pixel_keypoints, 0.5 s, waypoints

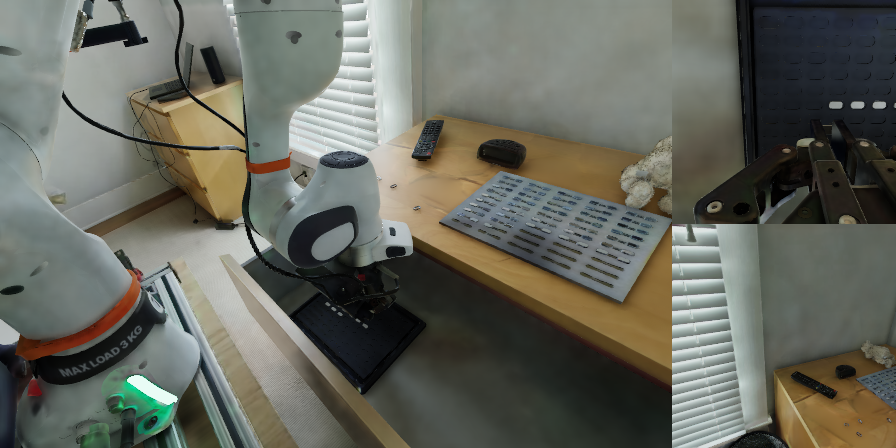R 68 175 668, 17 78 61, -67 -36 65, 12. Camera 407, -16 -78 -60

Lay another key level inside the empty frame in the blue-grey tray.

R532446301548541317532528331
